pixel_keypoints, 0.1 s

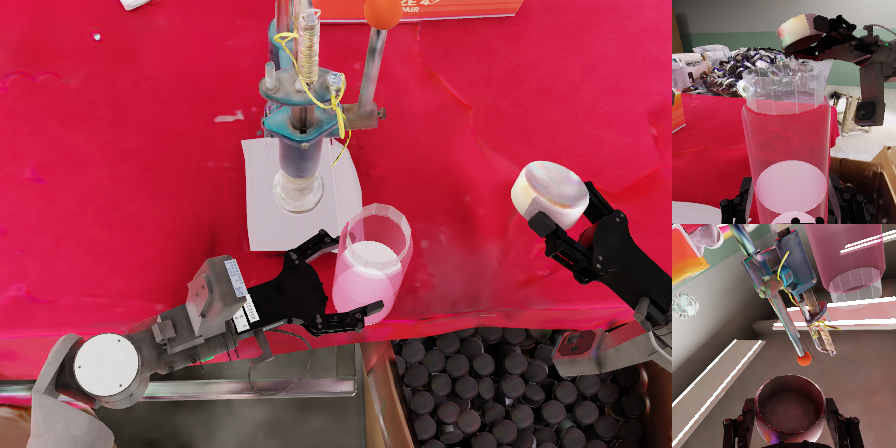R 201 -18 784, -74 -67 -4, -46 55 -70, 65. L 22 52 878, 93 -32 20, 36 88 -30, 70. Camera 943, 6 -34 -94

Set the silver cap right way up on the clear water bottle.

R809601496722452473706495513 L422625499541601503524537489
